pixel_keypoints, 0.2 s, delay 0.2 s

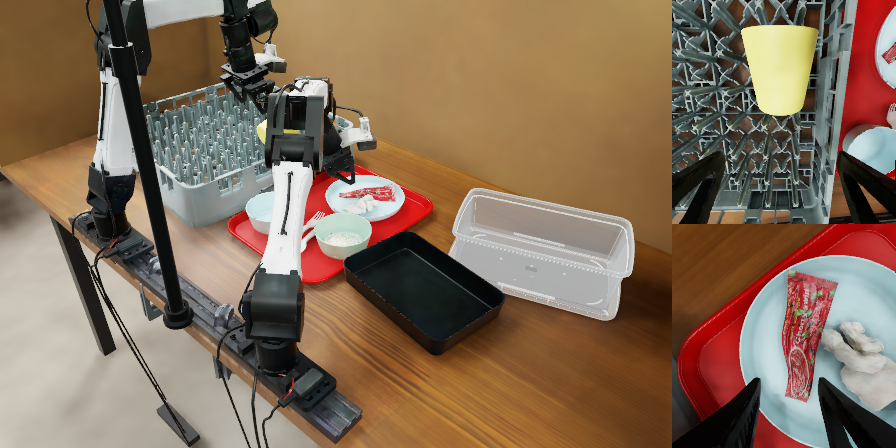R 30 -117 1283, 45 63 64, 14 65 -75, 46. L -195 -284 1272, 12 75 65, 65 44 -62, 85. Camera 711, 0 -82 -58

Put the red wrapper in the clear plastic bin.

R489393517510437515514462509 L405247500431331498404309502
